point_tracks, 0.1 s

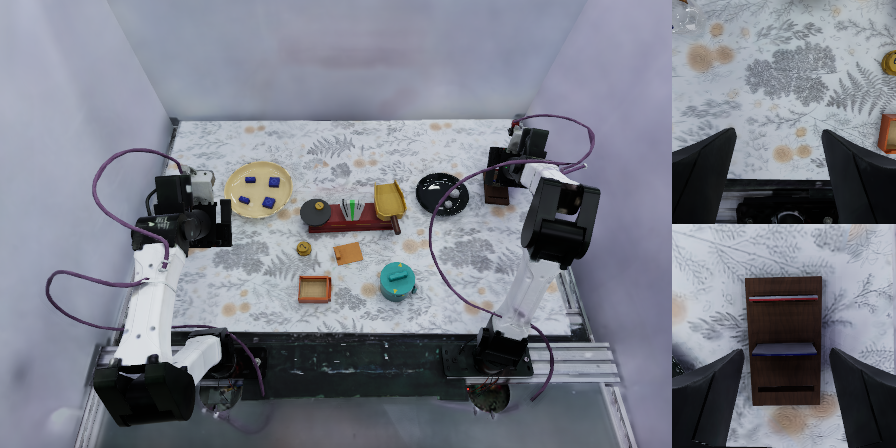R 474 -129 1126, 11 -18 98, 99 12 -9, 70. L -280 27 885, 2 -9 100, 100 -1 -2, 70. Camera 968, -2 -50 -87
0: (515.0, 182.3, 1.009)
1: (484.8, 177.6, 1.130)
2: (516.9, 180.9, 1.122)
10: (191.7, 243.3, 0.766)
11: (232.1, 235.7, 0.884)
12: (192.5, 235.9, 0.886)

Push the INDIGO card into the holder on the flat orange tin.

0: (515.1, 182.2, 1.008)
1: (492.0, 178.3, 1.128)
2: (509.7, 180.1, 1.124)
10: (191.6, 243.2, 0.766)
11: (232.1, 235.7, 0.884)
12: (192.5, 235.9, 0.886)
